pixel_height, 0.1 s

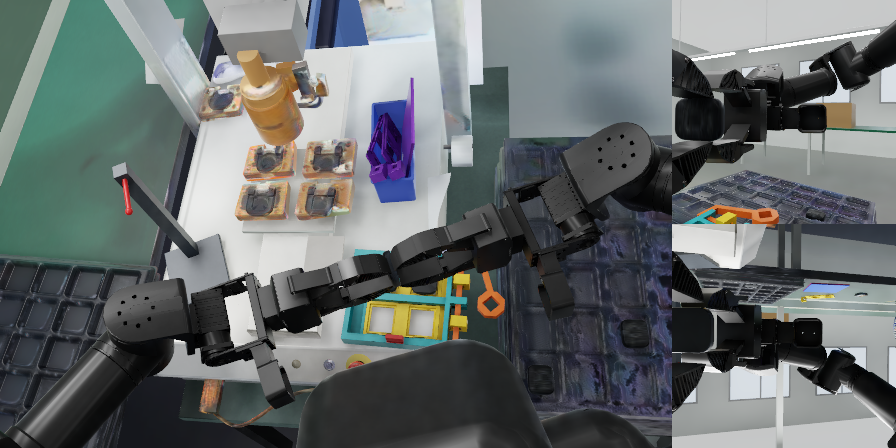R -57 790 365, -97 0 -26, 0 -100 0, 50. L -80 793 360, 96 0 26, 0 100 0, 37. Camera 967, -15 86 48, 98 18 0

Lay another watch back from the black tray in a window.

R398269177500500500497 L382272175500500500463
